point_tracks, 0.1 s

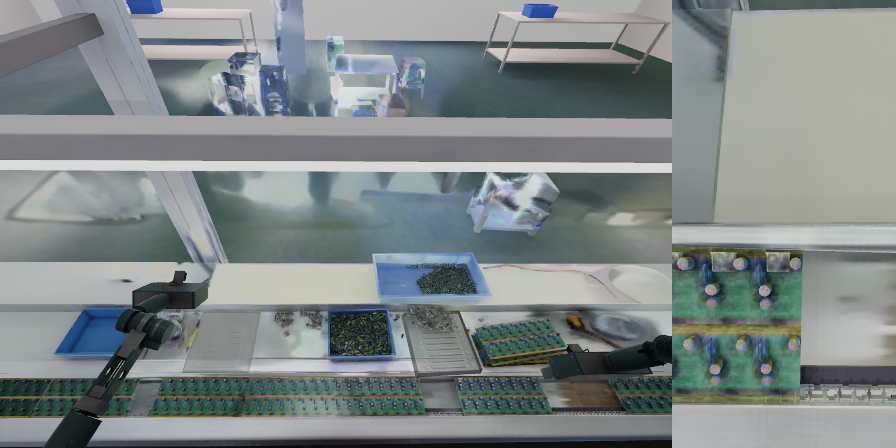R 577 379 737, -1 57 82, 100 0 1, 80. L -431 179 870, -4 -6 100, 100 2 4, 80. Base. Camera 893, 1 -71 -70
0: (599.5, 365.4, 0.638)
1: (544.2, 373.5, 0.736)
2: (583.1, 373.2, 0.738)
10: (170.8, 296.0, 0.750)
11: (209.0, 283.9, 0.872)
12: (175.1, 283.5, 0.868)
base: (0.000, 0.000, 0.000)

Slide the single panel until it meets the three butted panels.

0: (600.6, 366.2, 0.637)
1: (545.1, 374.5, 0.734)
2: (584.2, 374.0, 0.736)
